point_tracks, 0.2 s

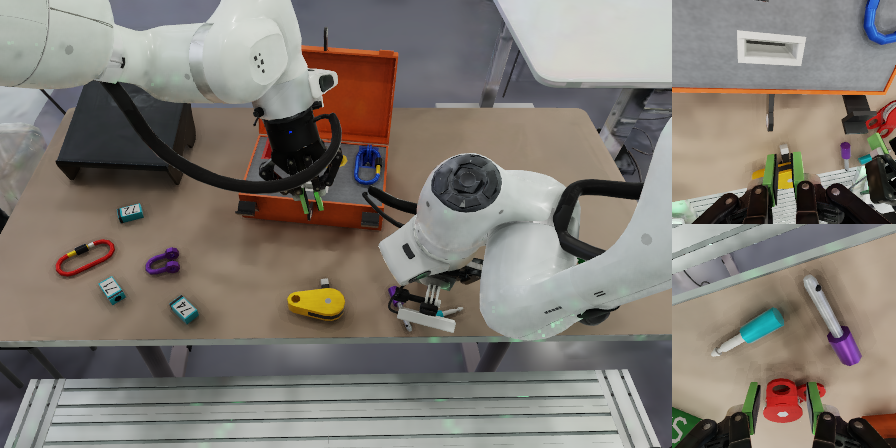R 158 85 844, 7 38 92, -96 -22 16, 41. L -39 -34 834, 20 80 57, 98 -21 -6, 12. Camera 713, 2 -66 -75
0: (440.5, 251.6, 0.733)
1: (450.3, 279.6, 0.839)
2: (413.7, 270.9, 0.849)
10: (293.8, 137.3, 0.765)
11: (321.6, 201.0, 0.833)
12: (302.5, 205.0, 0.835)

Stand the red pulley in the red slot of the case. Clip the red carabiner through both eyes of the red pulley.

0: (440.0, 248.8, 0.721)
1: (451.5, 278.0, 0.826)
2: (413.6, 268.7, 0.837)
10: (273.4, 141.6, 0.761)
11: (305.5, 203.9, 0.830)
12: (282.8, 208.2, 0.834)
